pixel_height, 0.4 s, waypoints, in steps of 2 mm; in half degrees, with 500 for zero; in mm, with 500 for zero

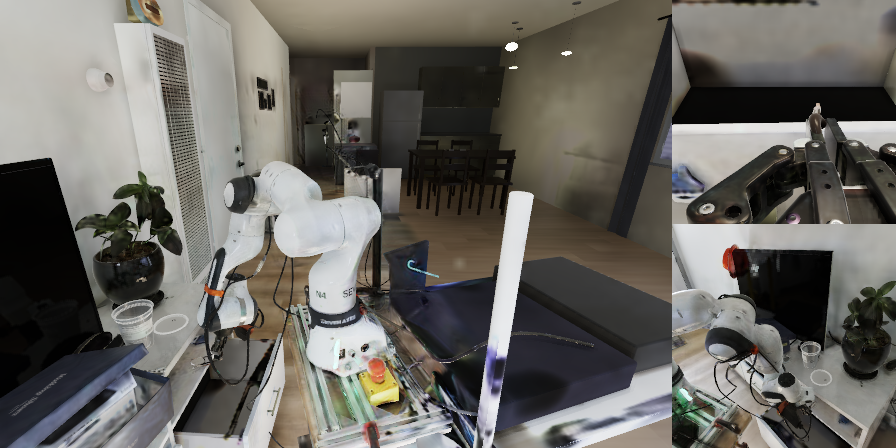R -441 864 1007, -27 96 1, -6 -1 -100, 9. Camera 1247, 0 33 95, 100 0 0

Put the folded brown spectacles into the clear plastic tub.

R229343224501491468491
